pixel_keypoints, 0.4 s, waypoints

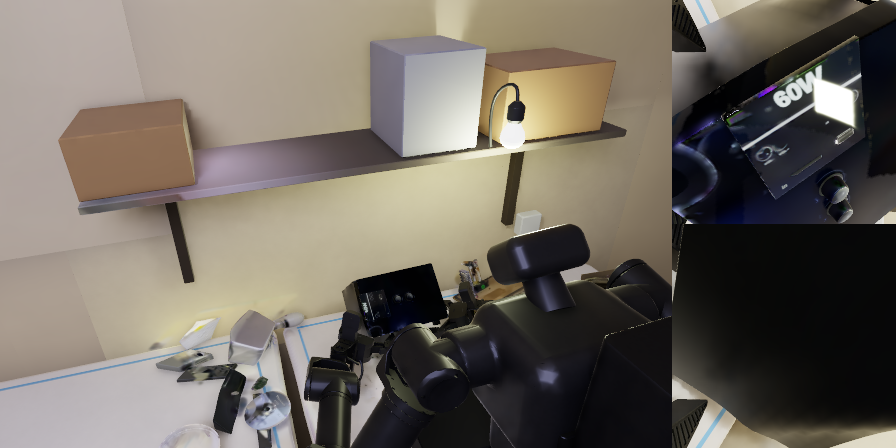R 258 315 1522, -87 19 46, 33 -48 81, 108. L 119 316 1407, 42 -13 90, 90 21 -39, 108. Camera 1060, -4 -87 -48

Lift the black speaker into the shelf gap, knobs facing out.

R608639524570665521576629521 L525682501559670501520653501
